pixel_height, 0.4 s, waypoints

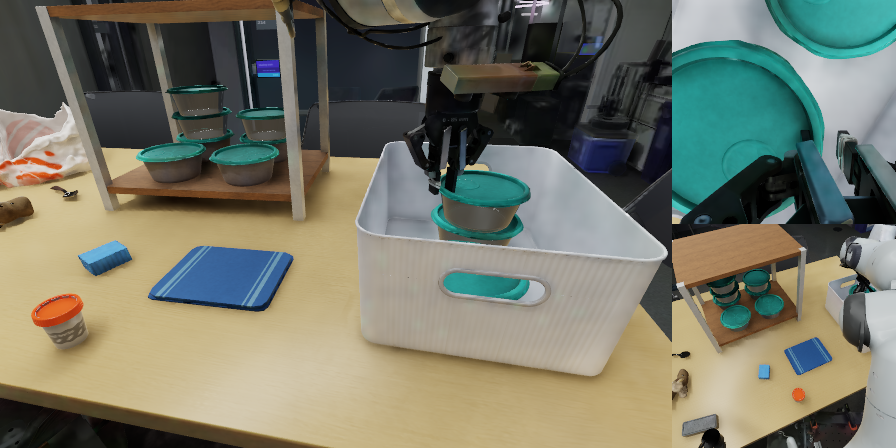R 163 206 531, 0 100 -1, -97 -1 -23, 24. Camera 338, -1 46 89, 100 2 0

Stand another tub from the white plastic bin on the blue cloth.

R443186128501499499499
